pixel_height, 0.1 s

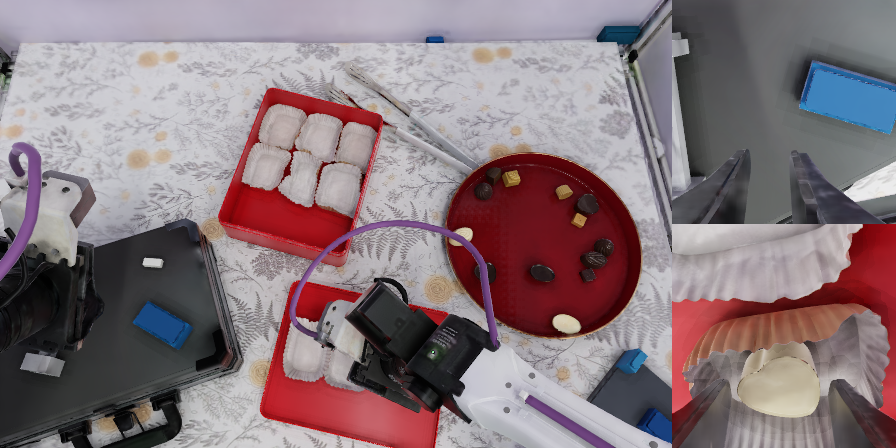R 103 727 46, -18 98 6, 40 1 92, 46. L -260 526 106, 11 85 52, 97 1 -22, 17. Camera 755, 1 94 34, 100 -1 0

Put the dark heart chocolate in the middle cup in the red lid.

R409370062500500500499 L085301229500500500501
